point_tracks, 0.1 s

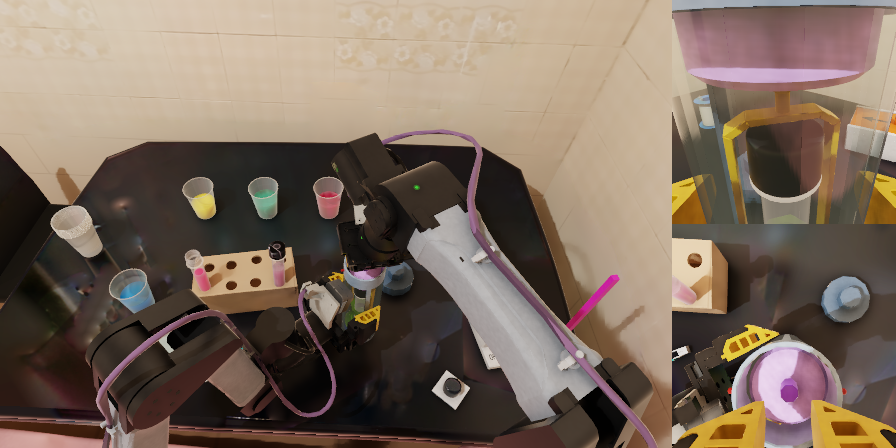R 48 45 654, -10 27 96, 98 -15 14, 19. L 44 127 754, 79 -48 39, 62 61 -50, 68. Camera 788, 0 -64 -77
0: (383.6, 233.6, 0.539)
1: (355.0, 255.2, 0.651)
2: (379.7, 251.2, 0.657)
10: (305.3, 335.5, 0.707)
11: (377.2, 313.7, 0.732)
12: (345.0, 279.3, 0.776)

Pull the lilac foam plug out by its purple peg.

0: (381.9, 234.5, 0.546)
1: (354.4, 257.2, 0.658)
2: (378.8, 253.2, 0.663)
10: (305.3, 335.5, 0.707)
11: (369.4, 305.3, 0.742)
12: (352.2, 286.9, 0.766)
